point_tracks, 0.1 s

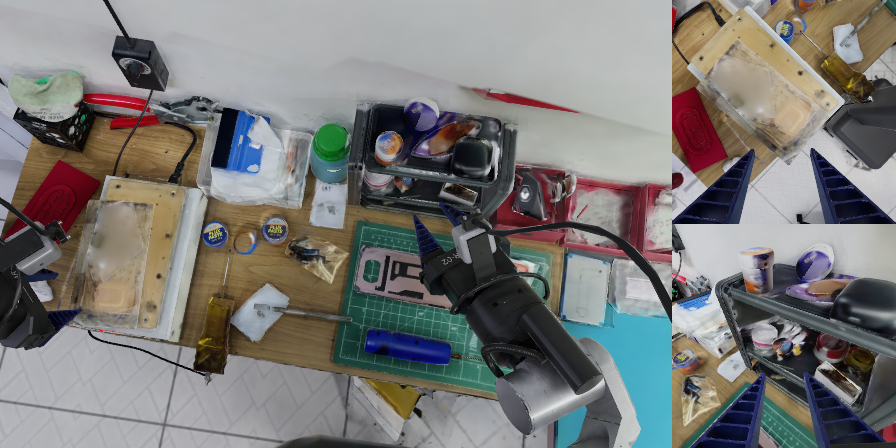R 131 -14 872, -43 -70 56, 89 -45 12, 40. L -345 88 795, 34 1 94, 60 77 -22, 57. Camera 961, 0 -27 -96
0: (479.3, 279.3, 0.804)
1: (411.8, 223.8, 0.868)
2: (449.4, 204.5, 0.875)
10: (-19.5, 304.4, 0.683)
11: (78.7, 318.1, 0.787)
12: (47.9, 269.9, 0.804)

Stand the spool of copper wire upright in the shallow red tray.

0: (479.5, 279.4, 0.804)
1: (412.3, 223.6, 0.868)
2: (449.3, 204.7, 0.875)
10: (-21.0, 303.8, 0.682)
11: (77.7, 317.2, 0.786)
12: (46.3, 268.7, 0.803)
